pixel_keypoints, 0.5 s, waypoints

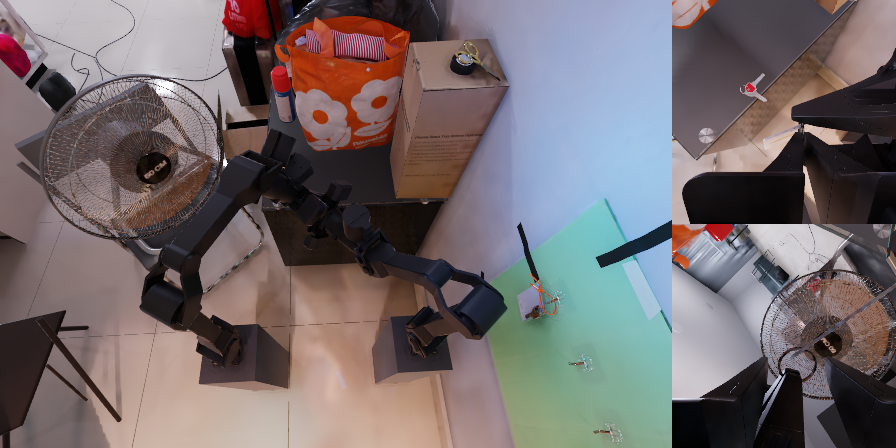R -72 -60 835, -70 -57 43, -41 82 41, 40. L -82 -66 824, 36 10 93, 71 61 -35, 0. Camera 911, -1 -47 -88

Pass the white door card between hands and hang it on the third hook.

R505505501475451503467477499 L441446501469463503466458499
